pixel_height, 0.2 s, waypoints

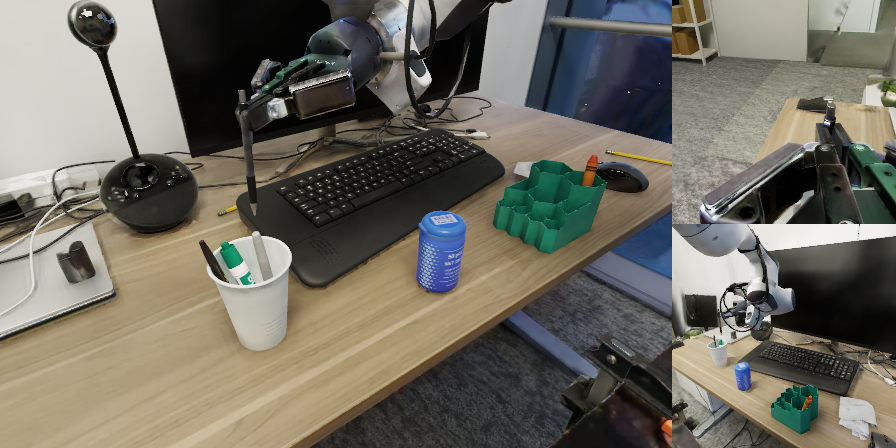R -84 117 380, -65 21 -73, -75 1 66, 7. Camera 368, -2 54 84, 100 4 0

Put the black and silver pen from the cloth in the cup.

R255155213500500501493
